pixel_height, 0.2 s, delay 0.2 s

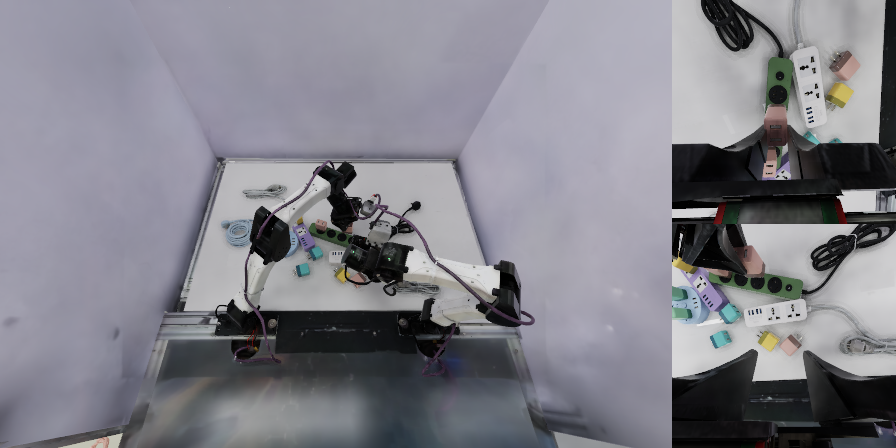R 91 778 338, -3 73 68, 97 18 -15, 63. L 41 827 491, 48 85 -22, -24 -11 -96, 26. Camera 944, 0 86 52, 100 0 0

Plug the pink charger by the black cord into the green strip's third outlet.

R367262162496504495501 L342227097516513508474
